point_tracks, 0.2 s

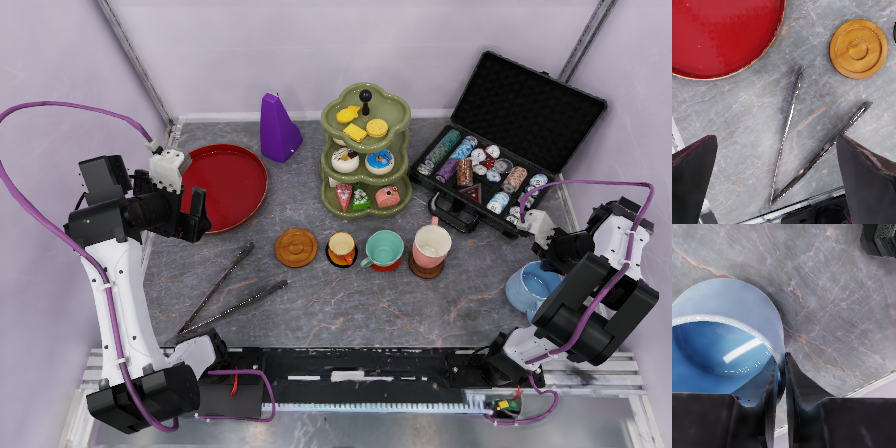R 472 92 927, -30 20 94, 51 -79 33, 6. L -293 -15 805, 27 -23 93, 94 29 -20, 87. Camera 954, -3 -49 -87
0: (590.1, 258.4, 0.815)
1: (541.8, 269.3, 0.923)
2: (545.7, 259.9, 0.931)
10: (143.9, 231.1, 0.693)
11: (210.8, 224.1, 0.794)
12: (164.3, 208.6, 0.816)

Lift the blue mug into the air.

0: (601.1, 249.7, 0.780)
1: (550.5, 260.8, 0.890)
2: (553.6, 253.2, 0.896)
10: (143.8, 231.3, 0.693)
11: (210.8, 224.3, 0.794)
12: (164.1, 208.6, 0.816)
